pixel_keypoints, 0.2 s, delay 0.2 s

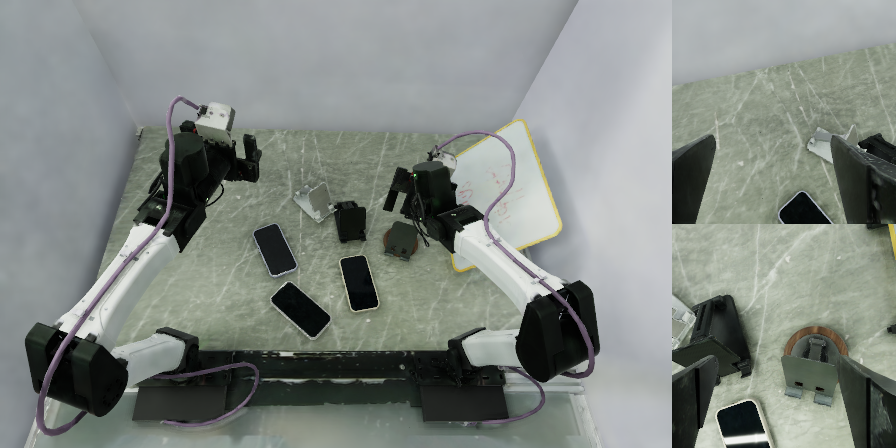R 174 -51 971, -4 -37 93, 96 26 15, 87. L -202 -157 833, 24 -72 65, 97 23 -10, 87. Camera 965, 5 -52 -85

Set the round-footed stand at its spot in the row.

R576497517553479536596499507 L377443500
